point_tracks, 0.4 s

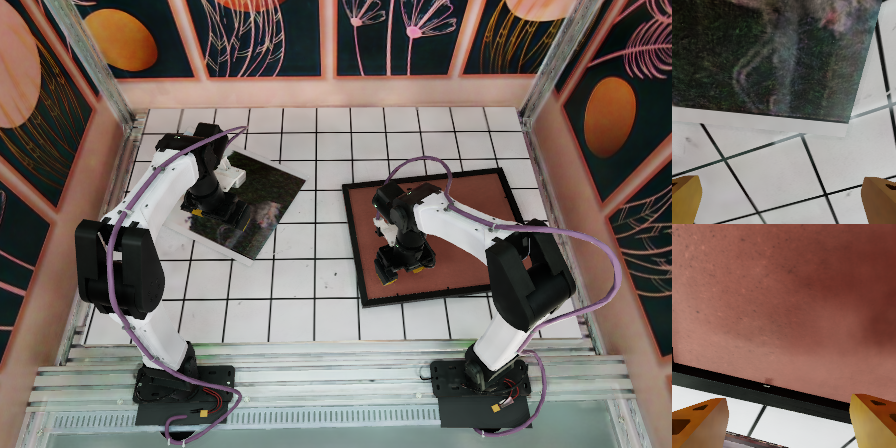R 147 111 964, -1 61 79, 91 -32 26, 60. L -255 -12 956, 1 46 89, 93 31 -17, 78. Camera 948, 0 -50 -87
0: (409.6, 242.7, 0.869)
1: (386.0, 280.3, 0.953)
2: (417.4, 267.6, 0.974)
10: (205.7, 190.0, 0.849)
11: (240.6, 225.6, 0.948)
12: (201.0, 211.7, 0.964)

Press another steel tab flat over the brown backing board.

0: (406.9, 245.8, 0.853)
1: (385.8, 286.9, 0.933)
2: (408.5, 263.9, 0.969)
10: (205.8, 189.9, 0.849)
11: (240.8, 225.7, 0.948)
12: (200.8, 211.7, 0.964)
